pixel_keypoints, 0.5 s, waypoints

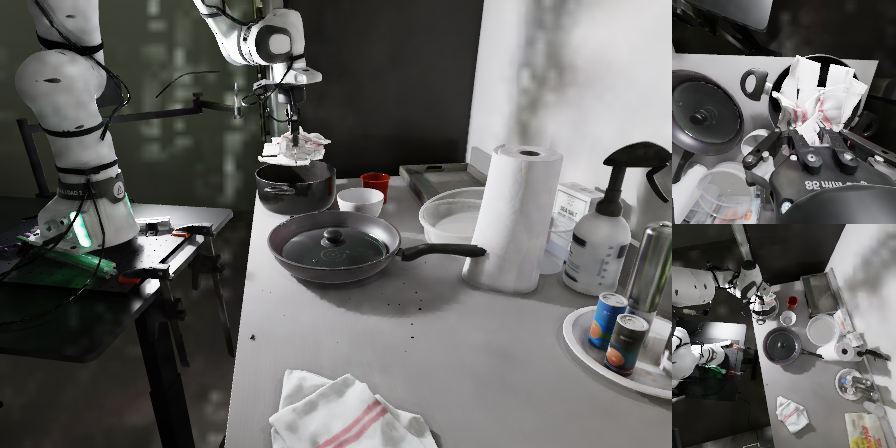R -117 -232 1255, 3 91 41, -15 -40 90, 34. Camera 503, -1 -91 -41

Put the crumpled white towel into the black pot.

R458314521460379532460376507
